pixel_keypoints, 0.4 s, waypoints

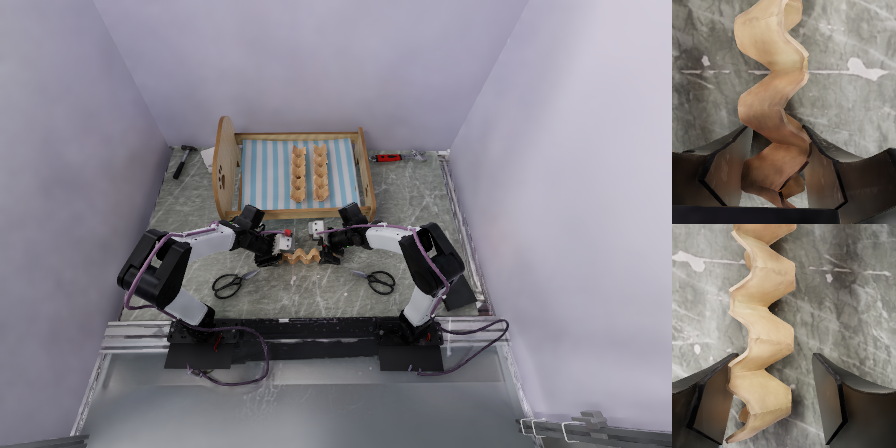R -52 94 1036, -83 31 47, -9 -89 44, 62. L -193 112 1030, 61 37 70, 1 88 -47, 43. Camera 974, 6 -51 -86

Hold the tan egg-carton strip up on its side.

R516532504486566502485528508 L413533500442561502443539497
